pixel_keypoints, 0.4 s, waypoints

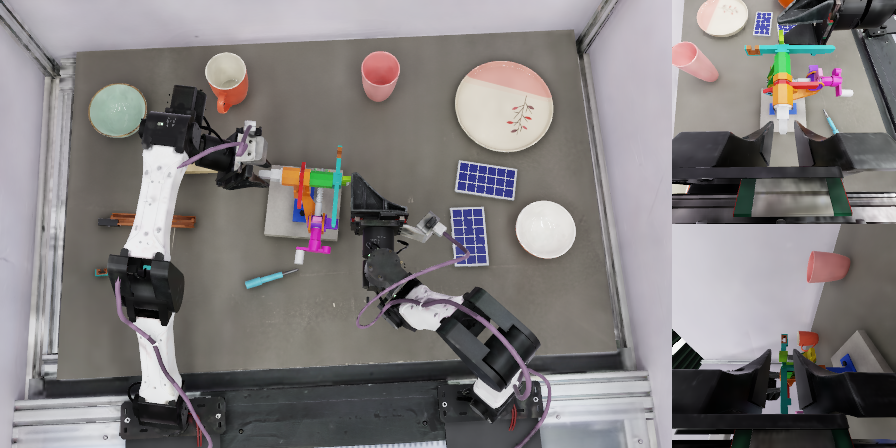R 43 -75 1319, 2 -97 25, 0 25 97, 33. L -132 -93 1324, 86 20 46, -8 96 -26, 32. Camera 1441, 0 -26 -97

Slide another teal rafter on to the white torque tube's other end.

R522534500524431498523446502 L356401499416448499420403500
